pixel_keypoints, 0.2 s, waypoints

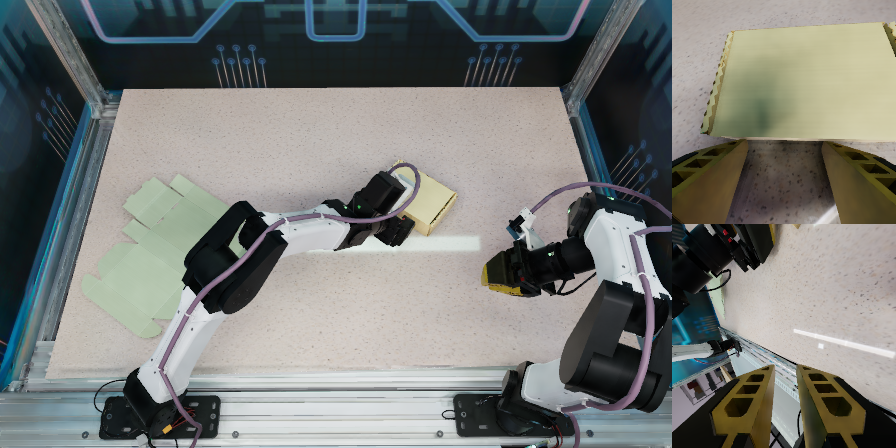R 268 101 894, -68 35 65, 73 38 57, 20. L 111 -21 1095, 39 -12 91, 79 56 -26, 74. Camera 951, 0 -50 -86

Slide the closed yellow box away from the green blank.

R719556503648582504660591501 L545472510586490501550449509
